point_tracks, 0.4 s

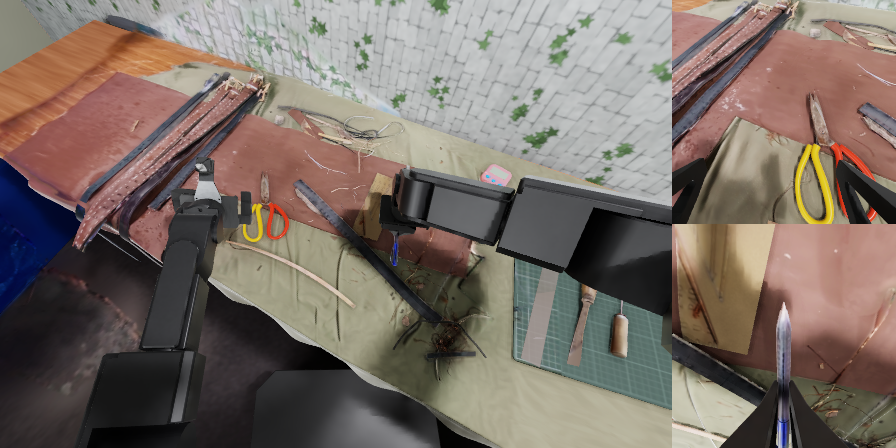R 141 16 686, 0 49 87, 99 13 -7, 8. L -250 -61 649, -11 -43 90, 99 3 13, 99. Base. Camera 665, 0 -50 -86
0: (408.7, 201.9, 0.582)
1: (391.4, 230.2, 0.687)
2: (403.5, 231.8, 0.685)
10: (205.2, 219.0, 0.541)
11: (249.3, 197.3, 0.657)
12: (192.1, 194.7, 0.641)
base: (0.000, 0.000, 0.000)

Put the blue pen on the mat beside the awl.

0: (426.0, 203.2, 0.564)
1: (407.8, 232.6, 0.668)
2: (416.9, 233.8, 0.667)
base: (0.000, 0.000, 0.002)
